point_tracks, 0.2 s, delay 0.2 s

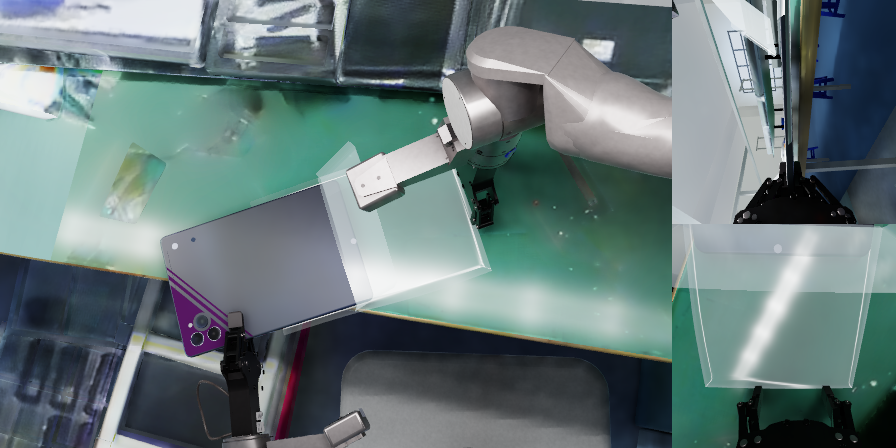R 159 -43 853, 8 26 96, -30 -91 27, 70. L -121 118 869, -12 -96 26, 17 24 96, 7. Camera 850, -18 -23 -96
0: (479.0, 152.3, 0.738)
1: (480.6, 222.3, 0.841)
2: (454.7, 155.0, 0.866)
10: (246.1, 420.2, 0.838)
11: (241.0, 321.0, 0.882)
12: (234.4, 318.5, 0.856)

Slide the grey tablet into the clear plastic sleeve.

0: (467.3, 156.0, 0.739)
1: (470.2, 225.5, 0.842)
2: (444.6, 158.3, 0.867)
10: (245.9, 420.1, 0.838)
11: (240.1, 320.6, 0.879)
12: (235.2, 318.8, 0.860)
